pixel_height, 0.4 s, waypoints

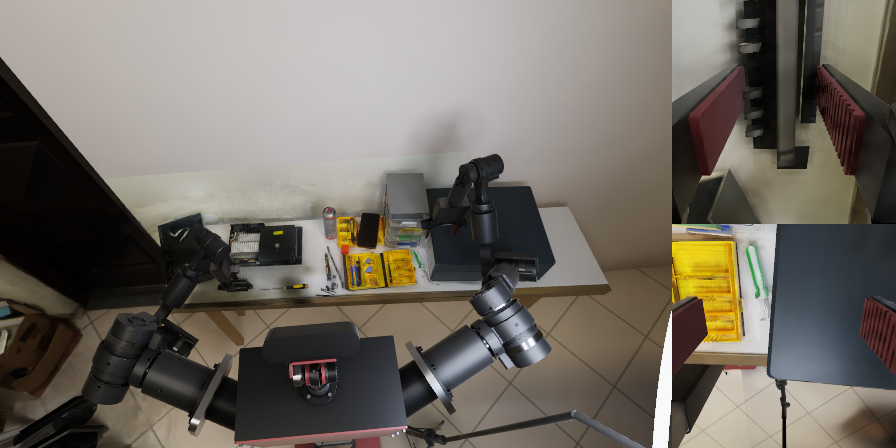R 338 1143 674, 0 100 5, 100 0 8, 86. L -431 1329 576, 0 100 0, 3 0 -100, 42. Camera 1353, -2 84 54, 100 3 0

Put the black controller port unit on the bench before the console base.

R439235212500500500500 L234284024500500501515
